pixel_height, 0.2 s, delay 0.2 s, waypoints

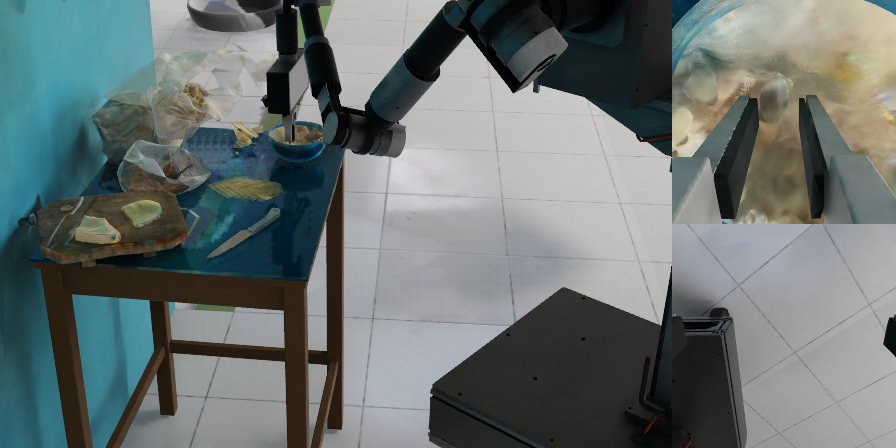R 489 863 2320, 2 100 -1, 67 0 74, 82. L -92 847 1963, 1 100 0, 22 0 98, 16. Base. Head 32 43. Camera 895, 0 47 88, 100 0 0

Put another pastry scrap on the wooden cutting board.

R547082032500500500500 L290139042501500500495 B500500499 E499499
